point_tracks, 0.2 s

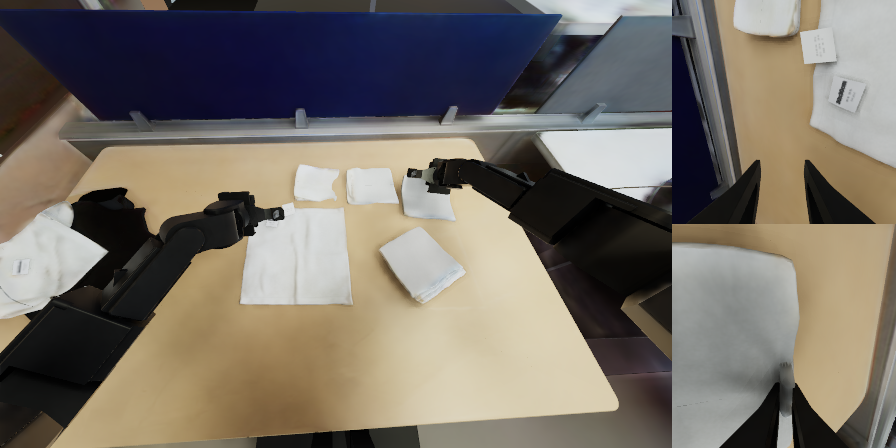R 319 -155 725, 2 -15 99, 11 -98 -15, 9. L -225 -47 560, -4 -31 95, 2 95 31, 32. Base. Camera 593, 2 -50 -87
0: (447.3, 175.7, 0.606)
1: (429.1, 182.7, 0.727)
2: (430.5, 174.2, 0.723)
10: (230.8, 219.2, 0.446)
11: (251.6, 215.7, 0.568)
12: (248.7, 196.5, 0.552)
base: (0.000, 0.000, 0.000)

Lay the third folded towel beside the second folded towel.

0: (445.1, 173.2, 0.623)
1: (426.6, 177.3, 0.742)
2: (427.4, 171.4, 0.738)
10: (231.0, 219.2, 0.446)
11: (251.8, 215.6, 0.568)
12: (248.8, 196.3, 0.552)
